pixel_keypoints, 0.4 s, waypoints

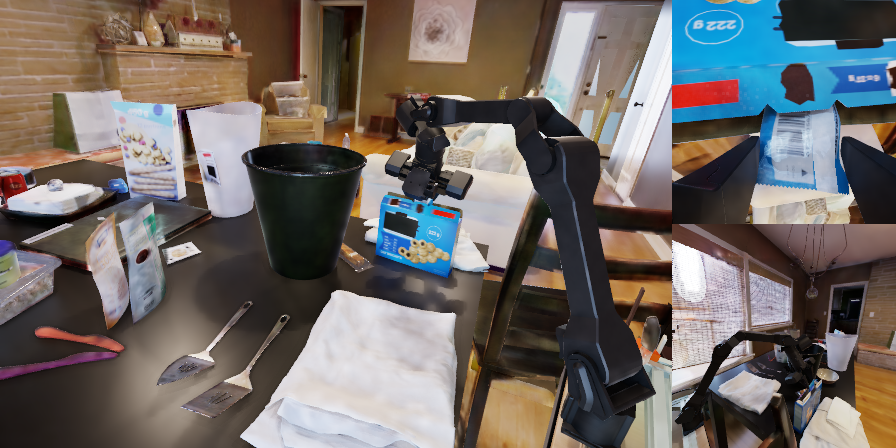R 214 -73 888, 15 54 83, -84 -37 40, 39. Camera 476, 4 -91 -41

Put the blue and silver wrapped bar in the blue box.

R592407503599463505580452500
